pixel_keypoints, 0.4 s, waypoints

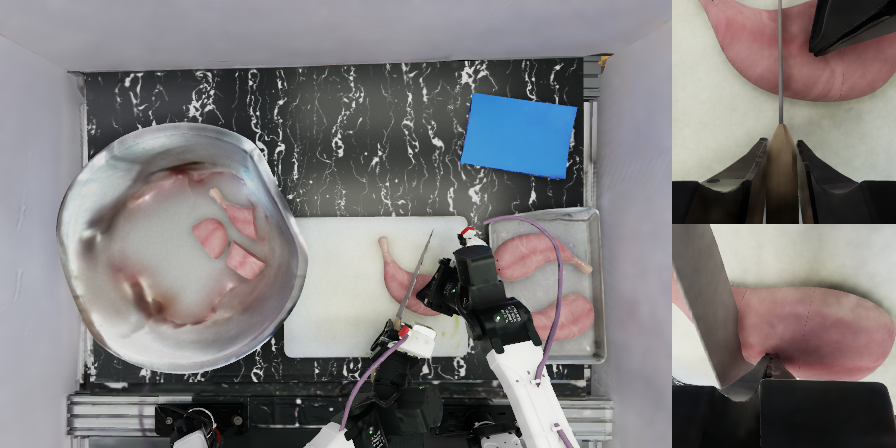R 182 143 797, -27 -12 95, 89 35 30, 0. L 122 212 792, 28 -71 65, 93 37 1, 20. Camera 852, -1 2 -100

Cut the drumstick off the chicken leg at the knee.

R618629512582599511590604511 L545723527561645527552640527
